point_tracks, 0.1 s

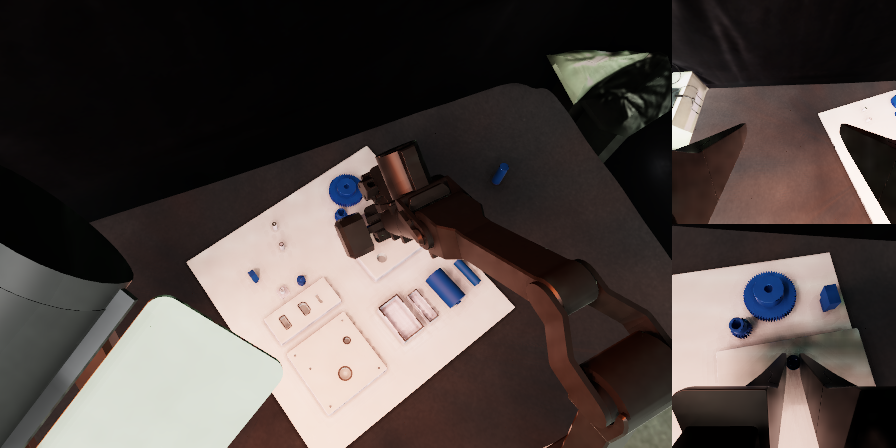R 76 -16 818, -24 -7 97, 89 -41 19, 10. L -301 116 497, -24 -36 90, 95 -29 14, 86. Camera 778, -1 -42 -91
0: (409.1, 218.4, 0.702)
1: (373.8, 218.0, 0.815)
2: (389.3, 210.7, 0.821)
10: (-8.0, 425.3, 0.389)
11: (91.6, 322.3, 0.504)
12: (-16.4, 356.2, 0.490)

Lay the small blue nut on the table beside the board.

0: (408.9, 215.7, 0.695)
1: (375.5, 214.7, 0.809)
2: (387.0, 209.3, 0.813)
10: (-8.1, 425.3, 0.389)
11: (91.6, 322.4, 0.505)
12: (-16.4, 356.1, 0.490)
